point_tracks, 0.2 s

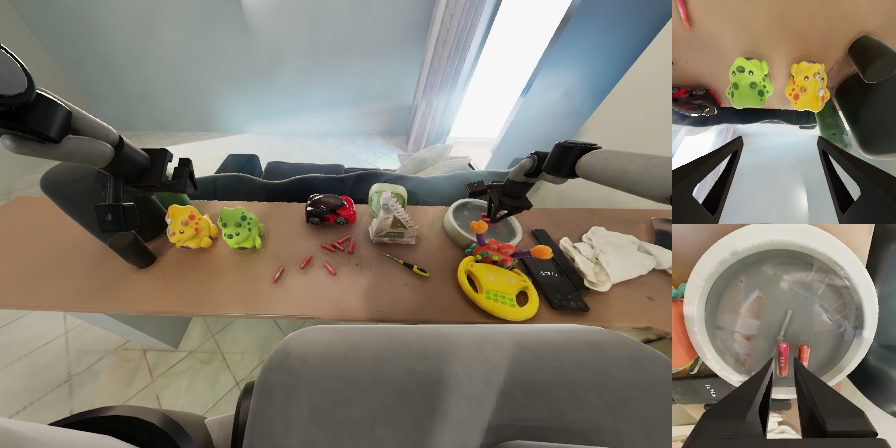R 460 -20 622, 0 69 72, 16 -71 68, 23. L -328 -68 426, -2 28 96, -100 2 -3, 90. Base. Camera 491, 0 -69 -73
0: (518.5, 183.1, 0.535)
1: (495.5, 222.3, 0.607)
2: (490.5, 212.1, 0.637)
10: (113.5, 154.6, 0.311)
11: (144.2, 190.6, 0.424)
12: (200.2, 189.8, 0.427)
base: (0.000, 0.000, 0.000)

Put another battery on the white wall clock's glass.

0: (519.6, 174.0, 0.514)
1: (495.8, 216.0, 0.586)
2: (489.3, 204.0, 0.620)
10: (113.7, 154.8, 0.311)
11: (144.3, 190.7, 0.424)
12: (200.3, 189.9, 0.428)
